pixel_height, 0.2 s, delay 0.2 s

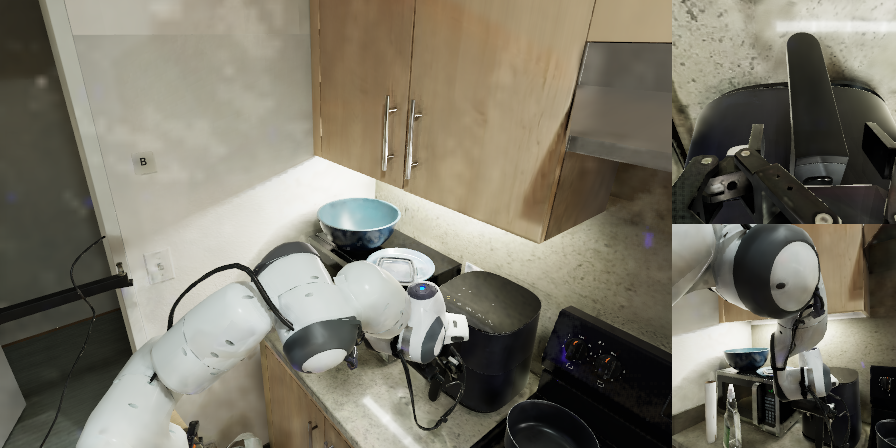R 297 854 880, 29 93 24, -60 -1 80, 74. Camera 986, 0 42 91, 100 0 0

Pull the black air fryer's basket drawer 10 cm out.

R443369128499500499440
